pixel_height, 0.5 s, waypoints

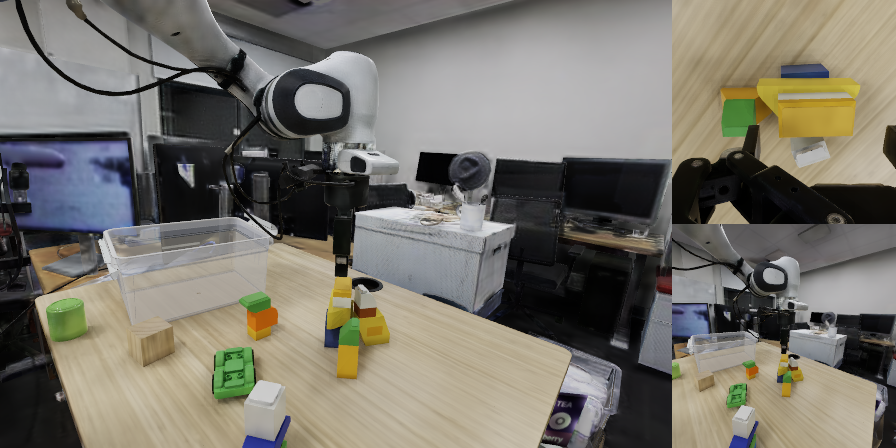R 22 210 550, 0 100 0, 9 0 100, 88. Camera 356, 1 23 97, 100 -5 0

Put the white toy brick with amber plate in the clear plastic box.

R345293095501497500500
